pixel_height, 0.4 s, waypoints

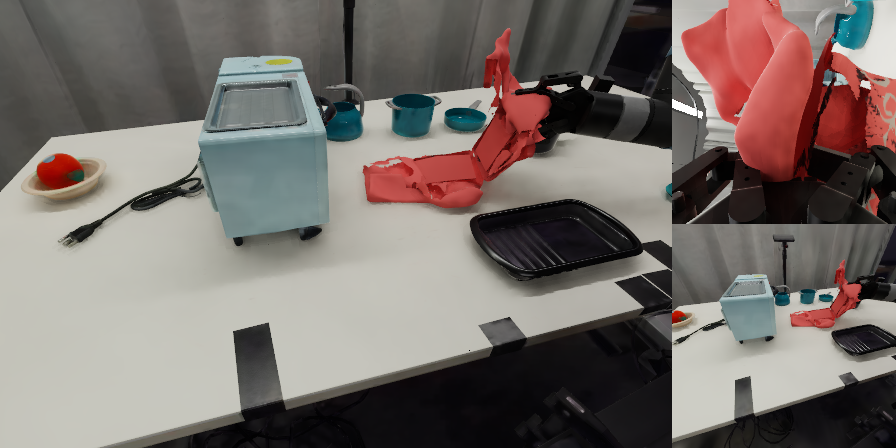R 330 233 634, -96 -9 25, -8 99 7, 19. Camera 405, -2 63 78, 100 3 0

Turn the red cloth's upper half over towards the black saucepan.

R518102174501500500487
